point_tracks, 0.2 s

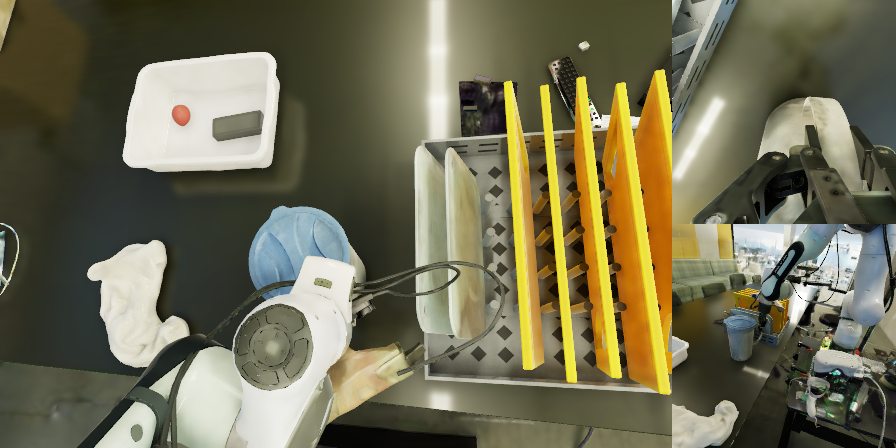R 6 156 705, 17 15 97, -85 53 7, 27. Camera 906, -24 -25 -94
0: (324.8, 326.8, 0.588)
1: (352.2, 313.4, 0.704)
2: (327.2, 328.6, 0.707)

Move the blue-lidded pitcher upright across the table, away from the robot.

0: (327.7, 311.5, 0.594)
1: (347.3, 305.2, 0.710)
2: (336.8, 311.4, 0.711)
